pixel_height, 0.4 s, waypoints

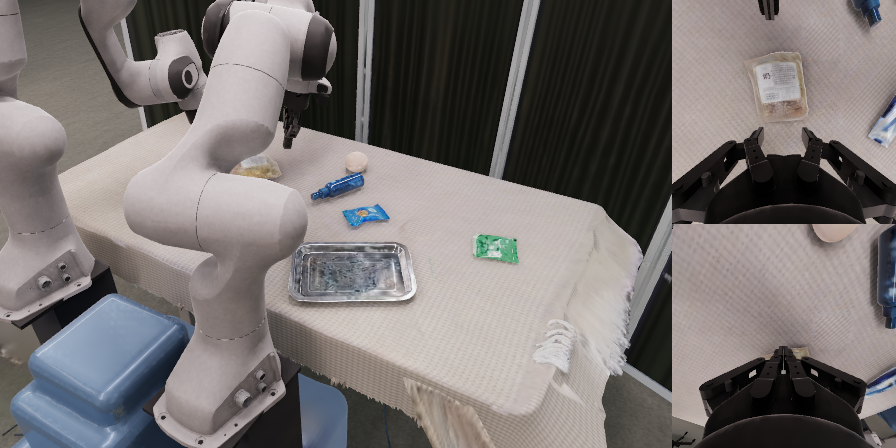R -132 671 1326, -20 98 -5, 24 0 -97, 1. L -313 677 1260, 20 98 5, 24 0 -97, 59. Camera 747, 0 58 81, 100 0 0

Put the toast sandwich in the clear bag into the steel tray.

R287143071500500500499 L218157065500499500499
